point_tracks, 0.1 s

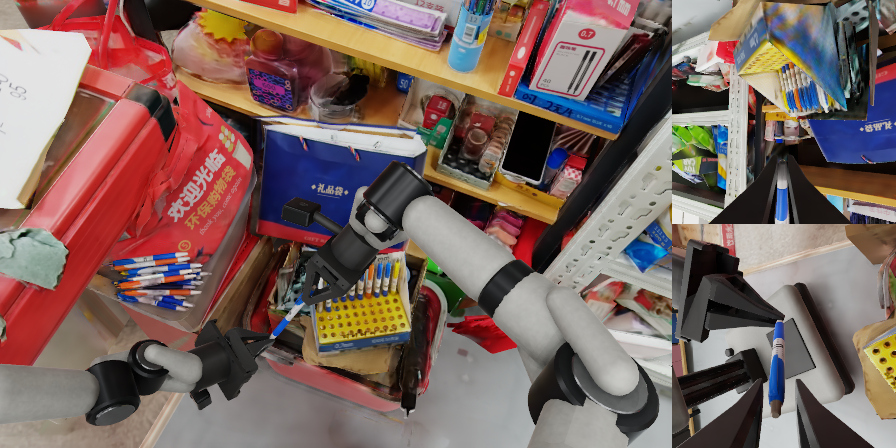R -34 102 827, -56 67 50, 38 -32 87, 20. L -107 181 880, 67 -15 73, -58 -72 38, 6. Camera 970, 2 -49 -87
0: (361.0, 240.2, 0.768)
1: (306.9, 300.4, 0.810)
2: (318.4, 288.4, 0.845)
10: (200.5, 367.9, 0.792)
11: (261.7, 334.9, 0.885)
12: (270.7, 348.4, 0.875)

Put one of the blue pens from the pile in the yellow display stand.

0: (361.0, 240.1, 0.767)
1: (307.7, 299.5, 0.812)
2: (317.7, 289.2, 0.842)
10: (200.5, 367.8, 0.792)
11: (262.5, 336.1, 0.884)
12: (269.8, 346.9, 0.876)
